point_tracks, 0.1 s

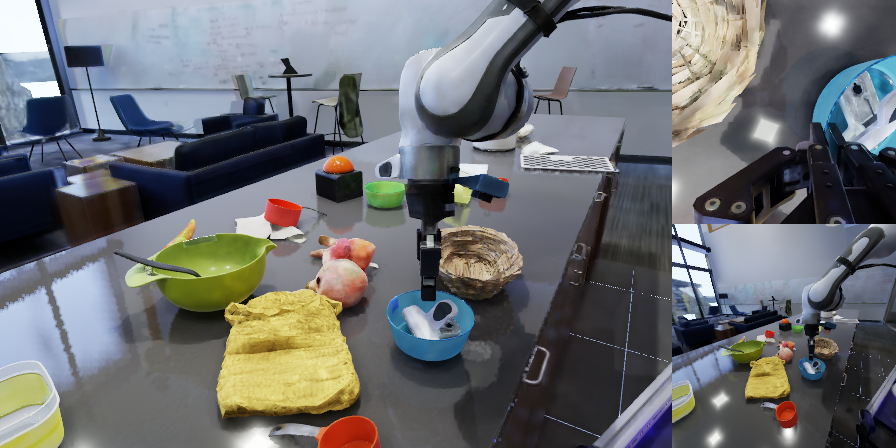R 141 103 653, 3 99 11, -17 12 -98, 3. Camera 399, -4 -93 -37
0: (428.5, 212.8, 0.640)
1: (428.6, 289.7, 0.665)
2: (429.3, 293.9, 0.642)

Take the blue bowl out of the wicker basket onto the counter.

0: (427.3, 216.5, 0.642)
1: (427.1, 293.3, 0.665)
2: (427.7, 297.0, 0.645)
